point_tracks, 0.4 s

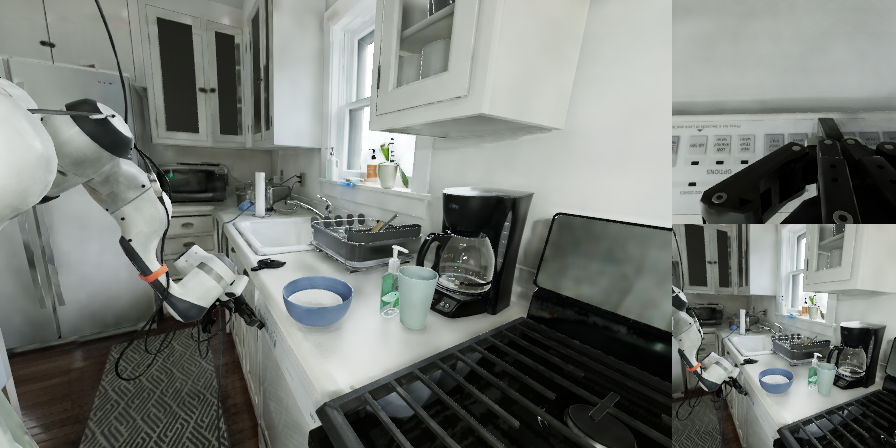R -252 336 920, 49 74 46, -47 -21 85, 0. Camera 365, 4 -98 -21
0: (236.5, 303.0, 0.865)
1: (260.8, 326.8, 0.911)
2: (259.3, 323.6, 0.928)

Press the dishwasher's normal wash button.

0: (227.7, 305.0, 0.840)
1: (253.5, 329.3, 0.886)
2: (252.1, 326.0, 0.903)
